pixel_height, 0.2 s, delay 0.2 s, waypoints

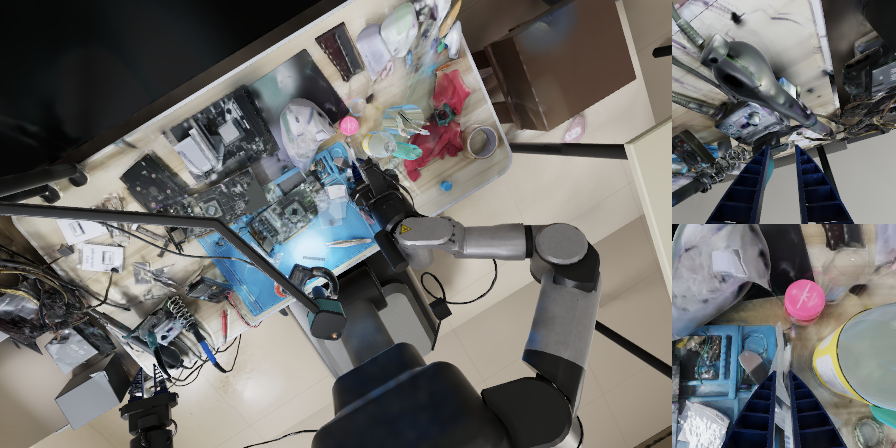R 208 969 -110, -28 81 52, 88 0 48, 12. L -336 889 -602, -21 79 58, -98 -18 -12, 26. Camera 1003, 15 95 -26, 99 -15 0

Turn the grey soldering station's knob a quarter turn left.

R362165032500499500494 L148371114500500500499
